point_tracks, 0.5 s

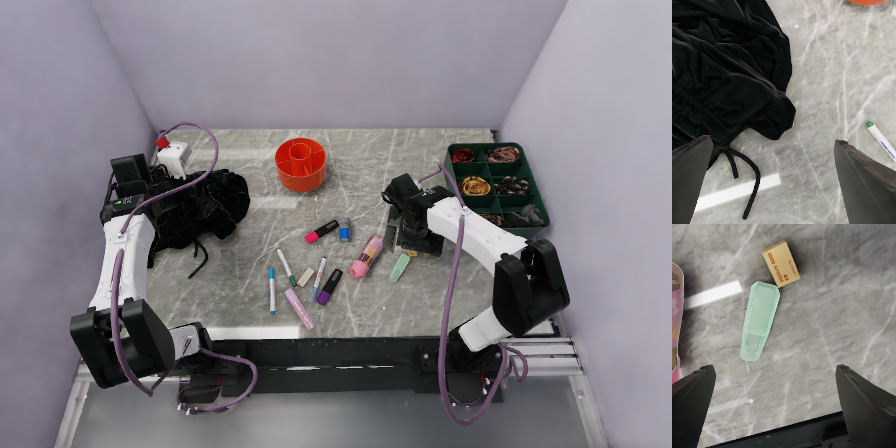R 191 65 960, 15 25 96, 97 17 -19, 86. L -332 -60 897, 27 -32 91, 96 17 -23, 86. Camera 956, 2 -50 -86
0: (413.5, 239.7, 0.845)
1: (390.4, 245.6, 0.970)
2: (432.4, 253.4, 0.949)
10: (160.7, 213.7, 0.788)
11: (215.6, 202.1, 0.885)
12: (176.4, 195.4, 0.909)

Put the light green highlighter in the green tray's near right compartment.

0: (411.2, 237.2, 0.870)
1: (387.9, 244.2, 0.994)
2: (424.9, 263.4, 0.967)
10: (151.0, 211.1, 0.778)
11: (208.7, 200.1, 0.872)
12: (170.1, 191.4, 0.898)
